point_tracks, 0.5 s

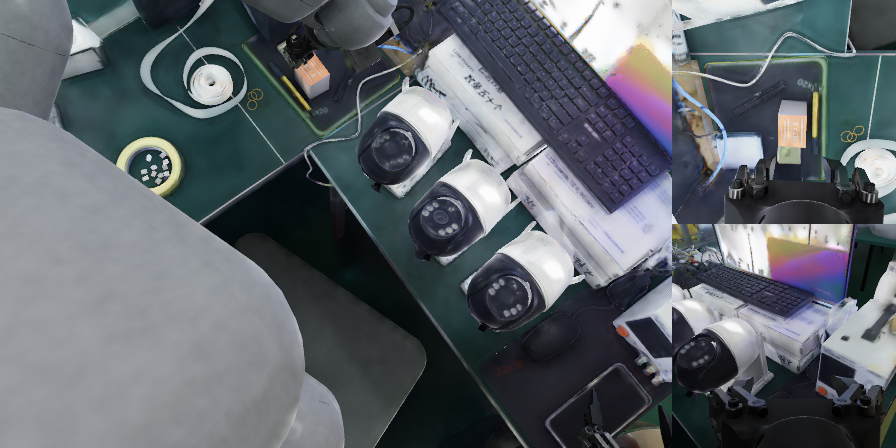R 381 232 826, 17 -65 74, 97 22 -3, 89. L -46 -281 1031, -20 -5 98, -81 57 -14, 54. Camera 1075, 0 -24 -97
0: (644.3, 489.1, 0.737)
1: (585.7, 391.5, 0.828)
2: (668.0, 410.8, 0.825)
10: (321.3, 34.5, 0.914)
11: (289.5, 64.2, 1.026)
12: (326.7, 40.1, 1.036)

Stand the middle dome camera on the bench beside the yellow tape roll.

10: (317.6, 29.1, 0.890)
11: (285.5, 60.3, 1.002)
12: (324.0, 35.7, 1.012)
